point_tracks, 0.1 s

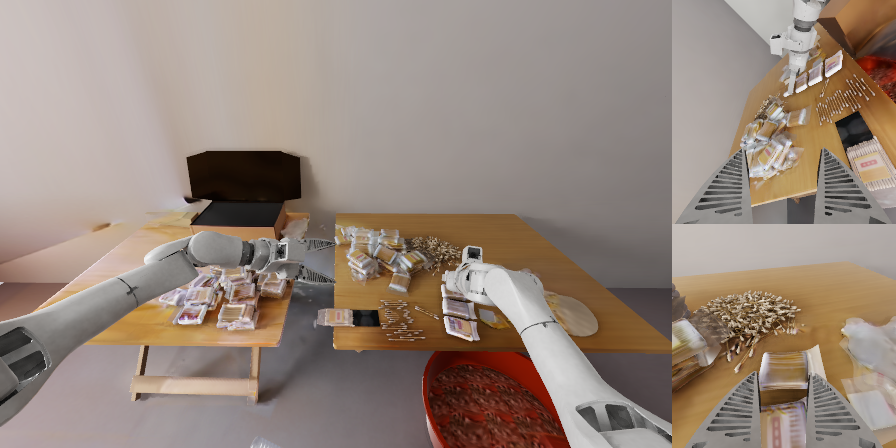R 403 188 906, 23 18 96, 96 14 -26, 64. L -13 109 765, 77 17 61, 0 96 -26, 95. Base. Camera 634, 0 -87 -50
0: (464.5, 281.0, 0.791)
1: (443.2, 277.9, 0.917)
2: (470.2, 282.9, 0.895)
10: (294.5, 258.8, 0.692)
11: (331.2, 283.5, 0.750)
12: (331.5, 242.7, 0.780)
base: (0.000, 0.000, 0.000)

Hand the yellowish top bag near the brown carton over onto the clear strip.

0: (464.3, 281.3, 0.792)
1: (439.4, 277.6, 0.920)
2: (473.6, 283.8, 0.893)
10: (294.5, 258.8, 0.692)
11: (331.2, 283.8, 0.750)
12: (331.6, 242.5, 0.780)
